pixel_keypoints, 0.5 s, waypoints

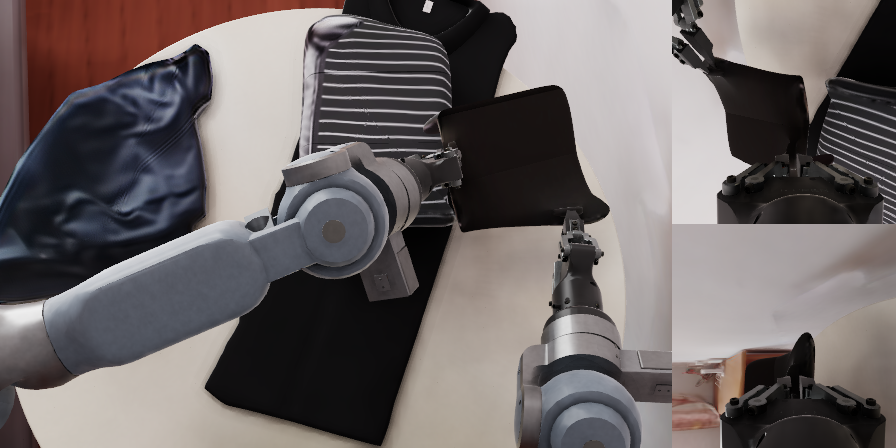R 265 -7 970, 16 -63 76, 0 77 64, 10. L 134 -77 976, 46 -27 85, -84 17 51, 9. Camera 1074, 0 -36 -93

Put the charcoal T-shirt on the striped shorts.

R587437556599339554597360547 L435268559482256549495249555
